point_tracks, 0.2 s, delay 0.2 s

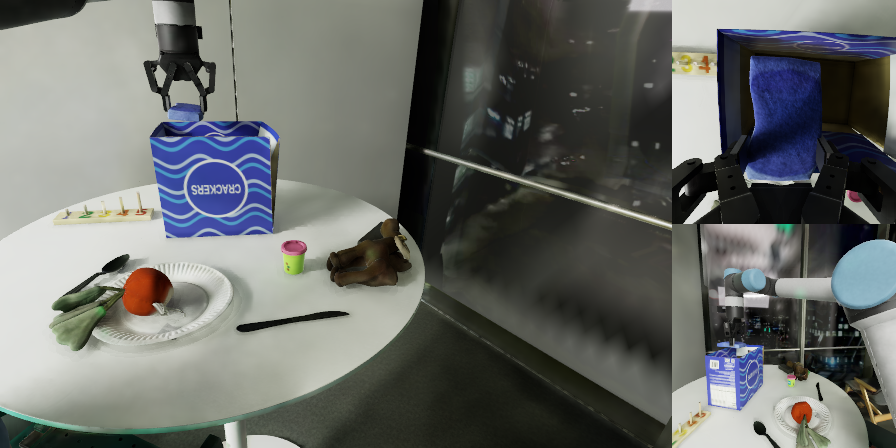R -317 -246 841, -4 90 43, 96 -8 26, 56. Camera 438, 5 -90 -43
0: (178.7, 44.9, 0.789)
1: (166.4, 107.2, 0.831)
2: (204.8, 107.2, 0.850)

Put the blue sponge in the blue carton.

0: (191.1, 46.9, 0.784)
1: (188.3, 109.3, 0.832)
2: (206.5, 109.6, 0.839)
